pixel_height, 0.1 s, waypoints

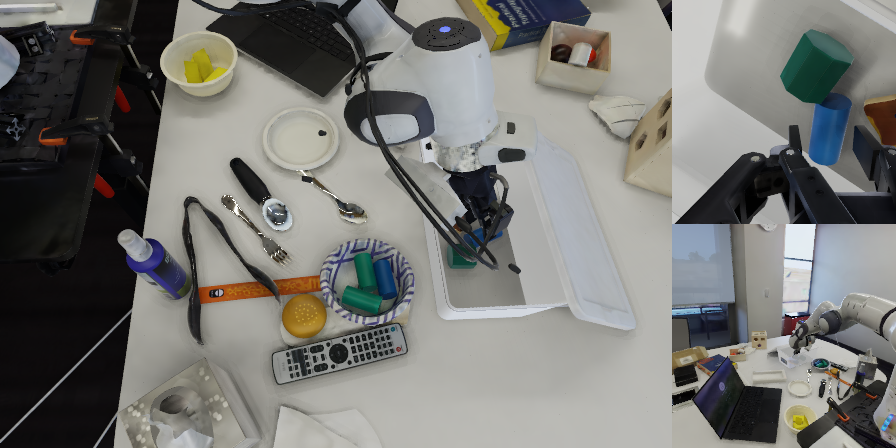R 237 630 314, 34 91 -23, -44 37 82, 43. Camera 689, 0 89 45, 100 0 0

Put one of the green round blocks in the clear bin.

R483219081500499501501
